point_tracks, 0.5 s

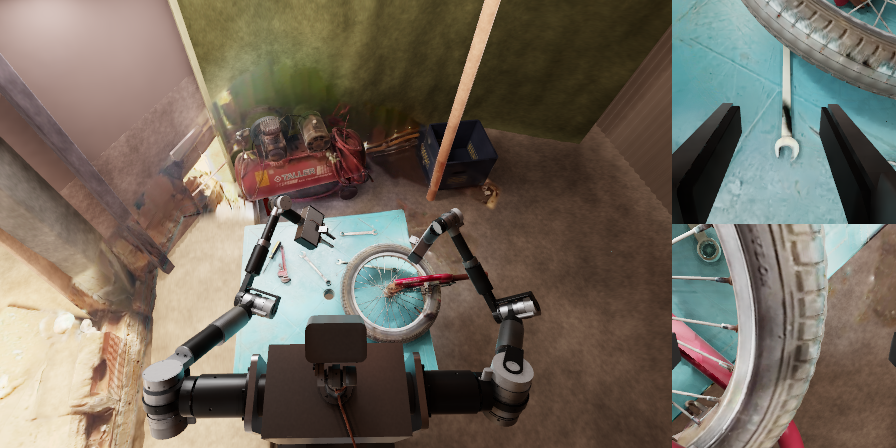R 326 114 1458, -3 36 93, 60 -74 31, 82. L -17 72 1477, 70 48 52, -17 83 -54, 32. Camera 1438, 0 -55 -84
0: (425.2, 242.9, 1.347)
1: (410.5, 262.2, 1.442)
2: (424.0, 242.7, 1.474)
10: (309.8, 227.5, 1.415)
11: (330.6, 247.1, 1.463)
12: (332.9, 236.3, 1.491)

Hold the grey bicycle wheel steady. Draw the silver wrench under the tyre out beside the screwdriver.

0: (425.2, 243.0, 1.346)
1: (410.5, 262.2, 1.442)
2: (424.0, 242.7, 1.474)
10: (320.2, 239.9, 1.484)
11: (340.0, 257.9, 1.532)
12: (341.8, 247.6, 1.559)
